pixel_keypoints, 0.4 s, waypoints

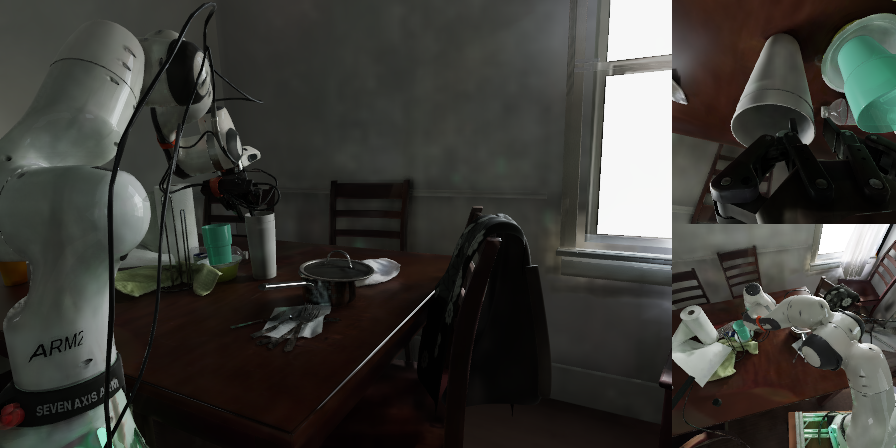R -270 -24 1364, 15 79 60, -98 7 16, 35. Camera 430, -5 -98 -20

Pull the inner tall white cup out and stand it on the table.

R400438500414487502408488498
